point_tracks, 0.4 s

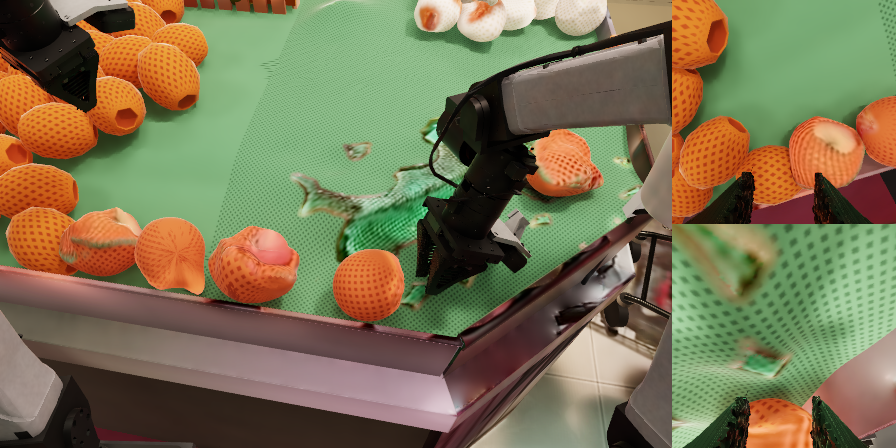R 120 69 608, -35 78 52, 22 61 -76, 32. L -299 -149 552, 2 47 88, 78 54 -30, 32. Camera 559, -3 -61 -79
0: (477.2, 202.9, 0.546)
1: (422.5, 264.4, 0.628)
2: (437.6, 293.1, 0.588)
10: (13.9, 4.0, 0.446)
11: (91.6, 105.5, 0.544)
12: (63.5, 84.6, 0.560)

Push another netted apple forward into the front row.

0: (444.3, 196.2, 0.540)
1: (387.9, 257.5, 0.620)
2: (398.9, 285.6, 0.580)
10: (13.7, 4.0, 0.446)
11: (91.4, 105.4, 0.544)
12: (63.6, 84.8, 0.559)
